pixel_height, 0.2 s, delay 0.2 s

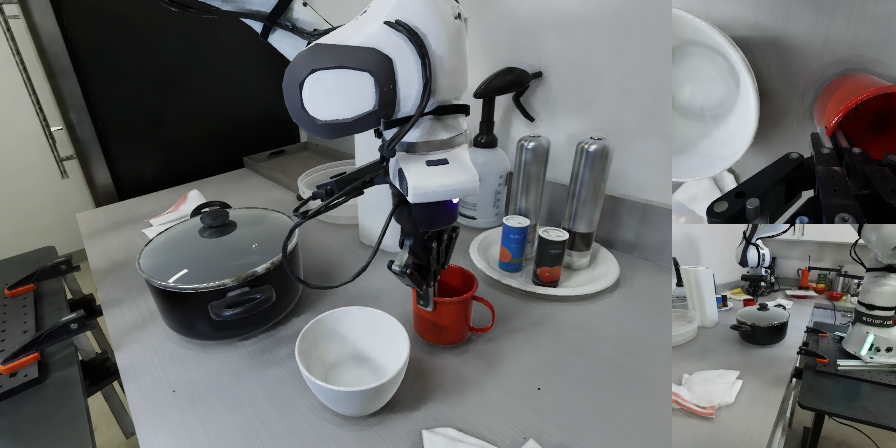R 90 316 404, 3 100 -2, 69 -1 72, 4. Camera 396, -4 44 90, 100 9 0

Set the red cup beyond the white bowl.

R430301073504498499496
